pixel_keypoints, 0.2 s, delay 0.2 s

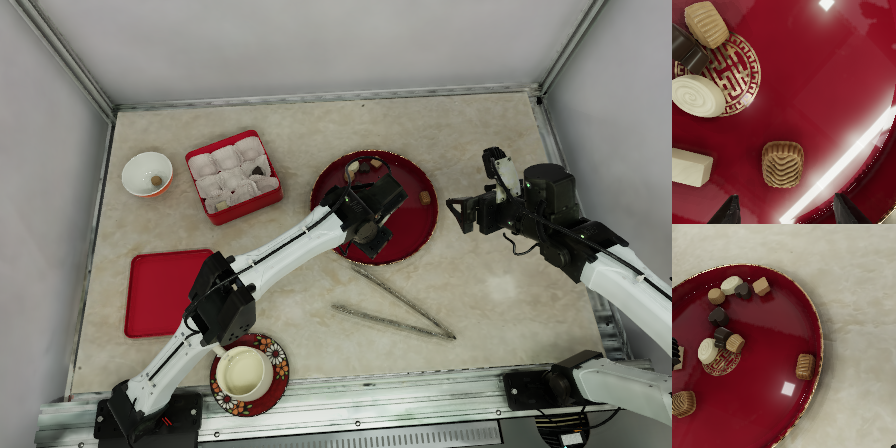R 263 -52 832, -44 -33 83, 89 -30 35, 90. L 72 26 938, 20 18 96, 73 62 -27, 50. Camera 927, 0 -40 -92

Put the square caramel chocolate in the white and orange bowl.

R683489500612472500656449500 L527508543546539538521507539
